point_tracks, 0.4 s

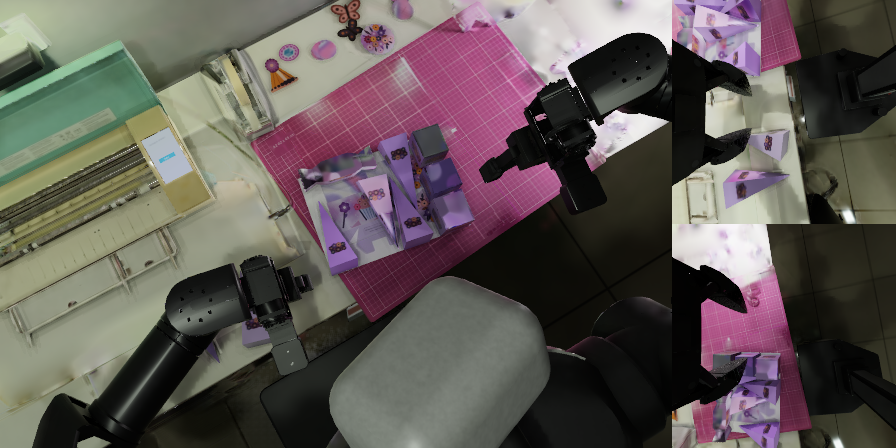R 314 -96 1022, 1 21 98, -93 35 -7, 84. L -100 130 1063, 1 16 99, -95 32 -4, 62. Camera 1140, 0 -21 -98
0: (534.7, 147.3, 0.905)
1: (538.8, 160.3, 1.026)
2: (485.7, 180.3, 1.019)
10: (274.3, 291.1, 0.944)
11: (260.6, 301.5, 1.061)
12: (302.9, 286.9, 1.065)

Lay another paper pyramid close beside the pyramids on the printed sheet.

0: (534.7, 147.2, 0.905)
1: (539.0, 160.1, 1.026)
2: (485.5, 180.2, 1.019)
10: (239.7, 324.8, 0.933)
11: (228.7, 334.7, 1.048)
12: (272.0, 320.6, 1.053)
